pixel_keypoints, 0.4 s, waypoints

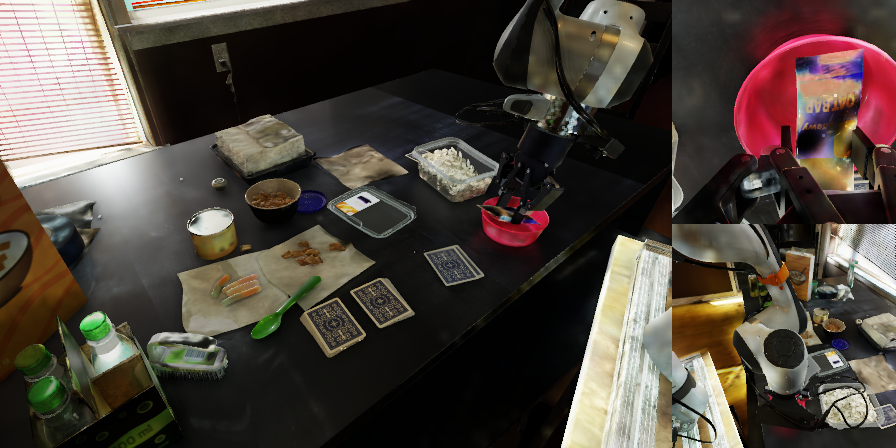R 326 -23 727, -20 83 53, 24 56 -79, 44. Camera 486, -3 -80 -60

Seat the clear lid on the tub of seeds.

R704394499662464510687499494
